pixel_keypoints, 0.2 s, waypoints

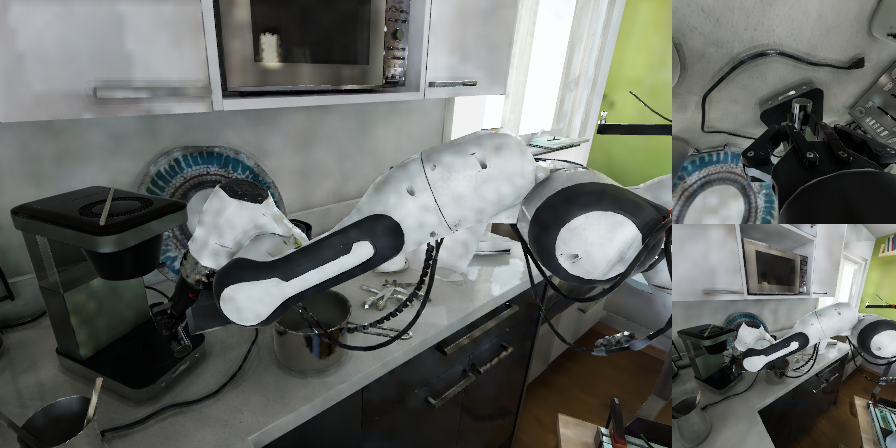R -294 202 711, -48 74 48, -68 3 -73, 32. Camera 558, 0 -93 -36

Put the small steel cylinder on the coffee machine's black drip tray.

R355607526342665507331669541
